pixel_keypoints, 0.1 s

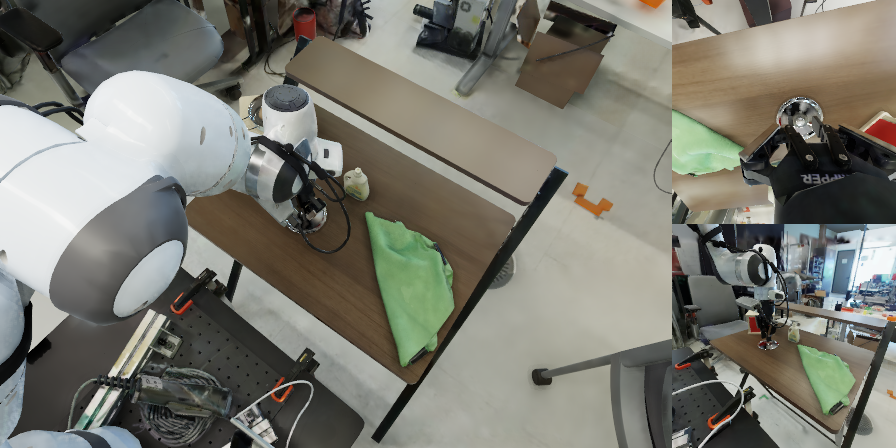R -77 -32 1000, -1 47 88, -70 -63 33, 39. Camera 915, 0 -46 -89

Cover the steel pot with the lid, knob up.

R464435518478493516458466518
